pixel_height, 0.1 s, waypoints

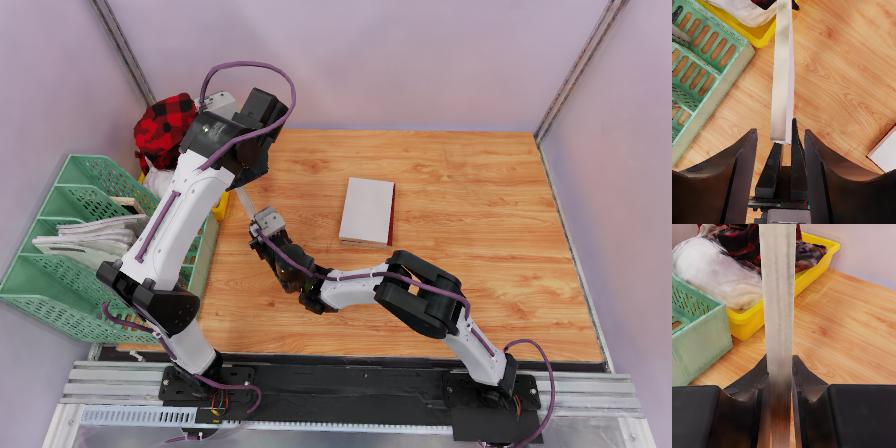R -188 789 501, -53 -7 84, 85 -6 53, 13. L -199 618 507, -41 68 61, 84 1 54, 32. Camera 939, -1 85 53, 100 1 0

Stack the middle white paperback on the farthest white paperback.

R254218170503499509487 L241173337498499500499
